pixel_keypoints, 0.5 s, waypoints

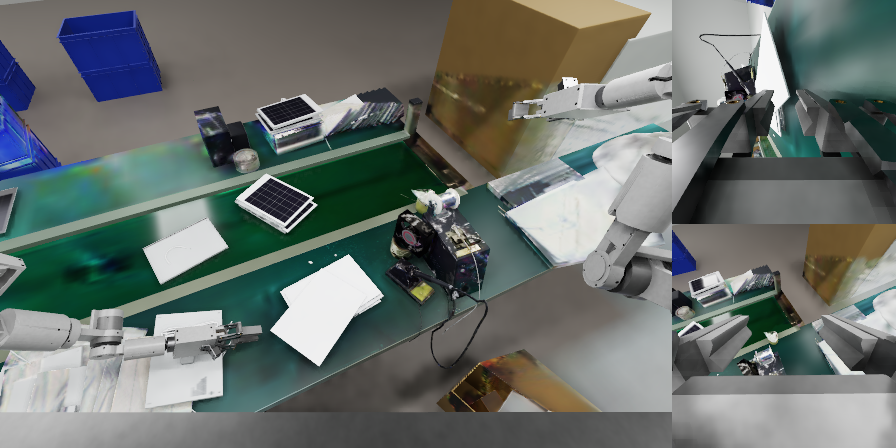R 440 -244 724, -1 -18 98, 100 2 2, 74. L -231 311 905, 86 5 50, -40 67 62, 25. Base. Camera 952, 0 -63 -77

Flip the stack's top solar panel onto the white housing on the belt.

R731325500672338500713340500 L378670515420668517425655511 B500500500
